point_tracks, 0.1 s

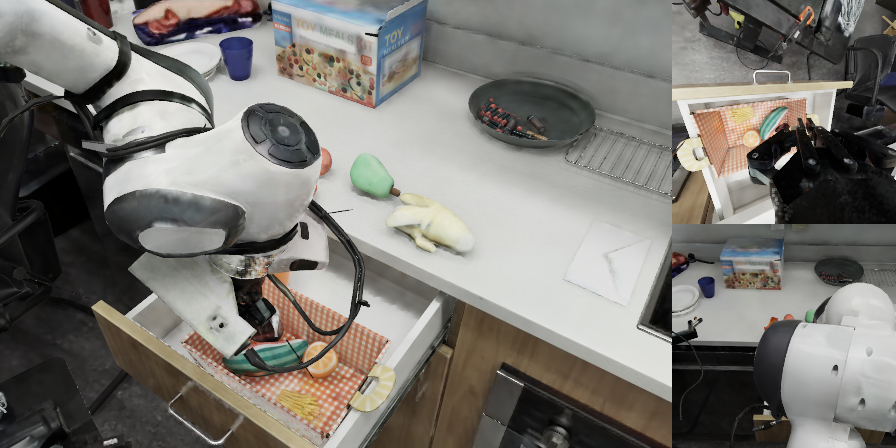R -151 111 720, -31 53 78, -76 -63 13, 11. Camera 811, 0 -75 -66
0: (235.1, 265.9, 0.626)
1: (228.2, 317.7, 0.718)
2: (210.6, 302.0, 0.722)

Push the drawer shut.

0: (200.0, 323.5, 0.585)
1: (192.3, 360.3, 0.683)
2: (178.7, 346.9, 0.685)
